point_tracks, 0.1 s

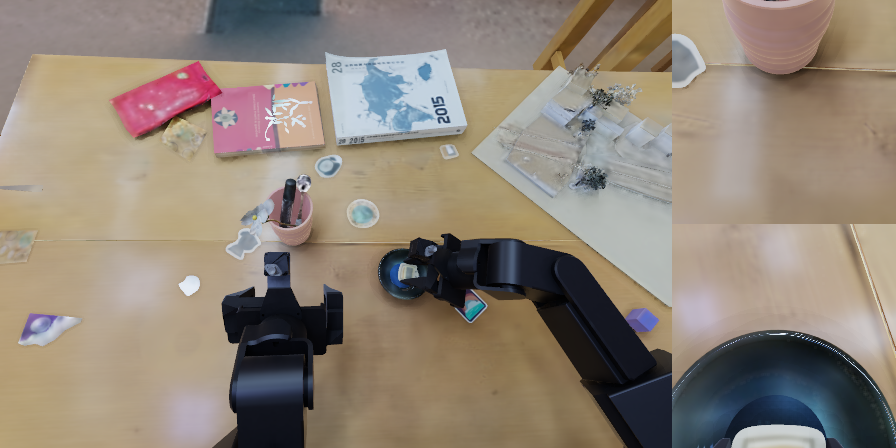R 127 83 588, -64 13 75, 23 -91 35, 33. L -67 99 481, -5 -33 94, 100 -2 5, 99. Camera 617, 3 -35 -94
0: (475.2, 269.9, 0.497)
1: (407.0, 286.9, 0.579)
2: (411.6, 257.5, 0.597)
10: (279.8, 351.7, 0.367)
11: (330.6, 292.2, 0.483)
12: (246.4, 294.9, 0.478)

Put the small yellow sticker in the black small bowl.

0: (475.5, 270.0, 0.495)
1: (406.1, 290.9, 0.574)
2: (411.9, 253.4, 0.597)
10: (279.8, 351.7, 0.368)
11: (331.0, 292.2, 0.483)
12: (246.2, 295.0, 0.478)
